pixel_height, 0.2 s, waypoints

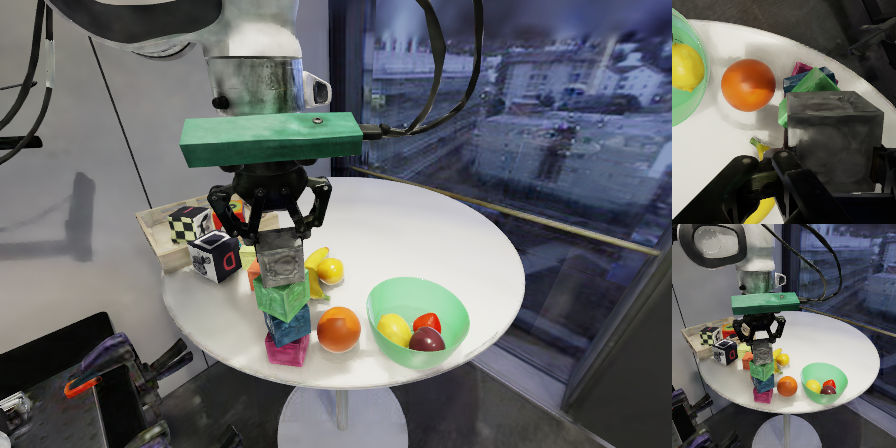R -75 206 301, 0 100 0, -97 0 -23, 48. Camera 399, 0 48 88, 100 1 0

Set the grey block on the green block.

R280252192499500501531
